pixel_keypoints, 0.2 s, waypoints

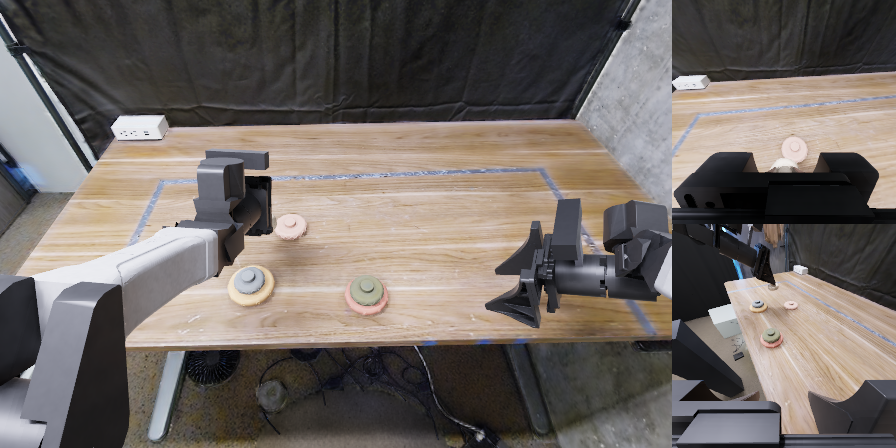R 266 107 586, -77 3 64, 47 -65 60, 74. L -146 -14 692, 8 -33 94, 100 6 -7, 22. Camera 626, -1 -68 -73

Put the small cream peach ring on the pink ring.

R749608500 L415505533439481531430480529
